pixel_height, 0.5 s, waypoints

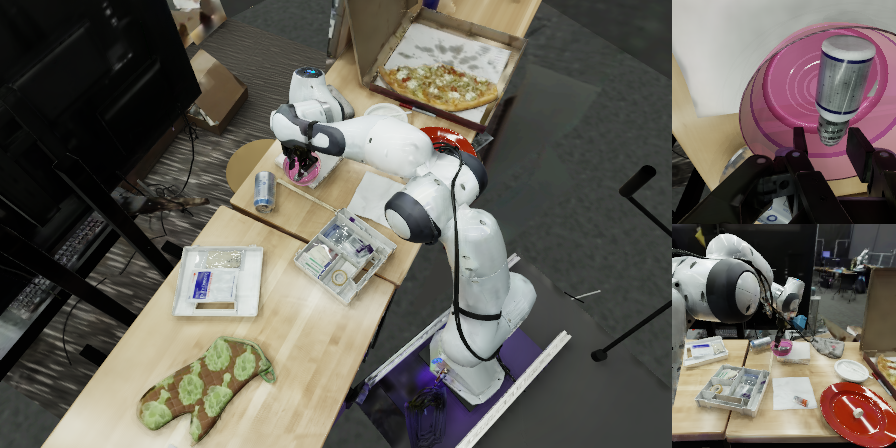R -122 1095 763, -16 97 -18, 74 0 -67, 35. Camera 1169, 0 89 46, 100 0 0

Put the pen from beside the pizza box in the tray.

R302156129502508499491
